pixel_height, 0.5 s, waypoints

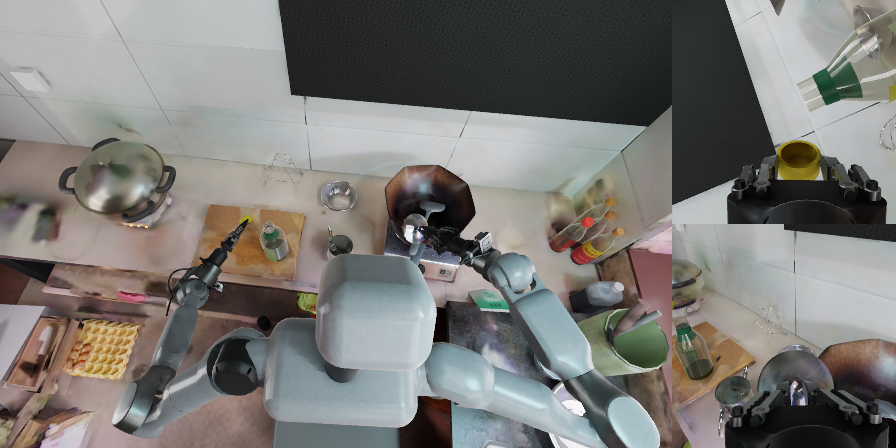R 268 999 510, -55 53 65, 77 1 64, 16. L -307 1102 586, 55 -10 83, -30 90 31, 47. Camera 1368, 0 88 47, 100 0 0

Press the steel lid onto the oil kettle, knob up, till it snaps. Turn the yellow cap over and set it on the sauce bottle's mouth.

R413225366499502499484 L249222269510502509456
